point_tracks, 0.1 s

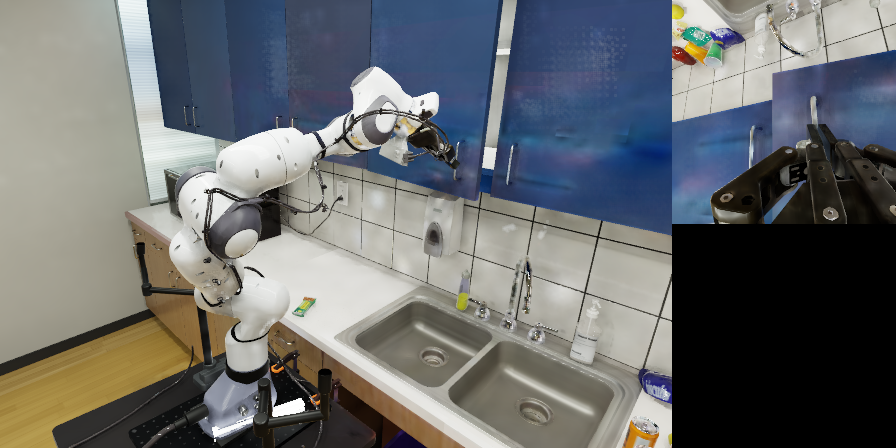R 311 -161 1085, 74 51 45, -31 -33 89, 5. Camera 1081, 0 -94 -35
0: (424.5, 135.9, 1.032)
1: (456.1, 164.3, 1.074)
2: (450.6, 162.4, 1.096)

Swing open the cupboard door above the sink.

0: (394.5, 137.4, 0.999)
1: (428.9, 165.6, 1.041)
2: (425.1, 164.0, 1.059)
